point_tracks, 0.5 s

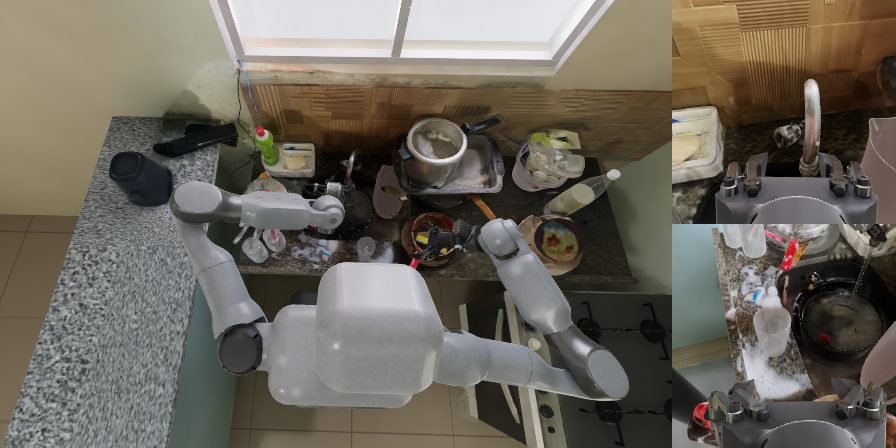R 256 66 1075, -58 12 81, 28 -90 33, 88. L 22 -167 1159, 15 -50 85, 98 18 -7, 57. Camera 1197, -1 -35 -94
0: (441.2, 240.7, 0.978)
1: (408.0, 258.2, 1.057)
2: (414.5, 228.9, 1.093)
10: (337.3, 192.2, 1.057)
11: (352.4, 180.3, 1.157)
12: (331.8, 176.7, 1.162)

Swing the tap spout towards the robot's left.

0: (441.3, 240.7, 0.978)
1: (408.0, 258.4, 1.057)
2: (414.5, 228.8, 1.093)
10: (331.3, 191.0, 1.058)
11: (346.9, 179.4, 1.158)
12: (326.5, 175.7, 1.163)
